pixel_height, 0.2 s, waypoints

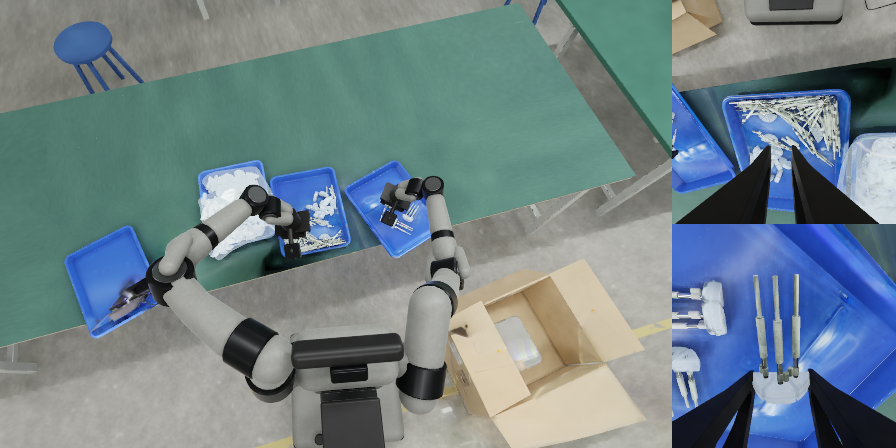R 178 1233 598, -18 98 12, -91 -21 36, 39. L -120 1080 422, 19 98 -4, -98 19 -9, 15. Camera 1284, -1 92 39, 100 1 0

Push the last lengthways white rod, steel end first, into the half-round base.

R391204042502500499461 L301235204500500500501
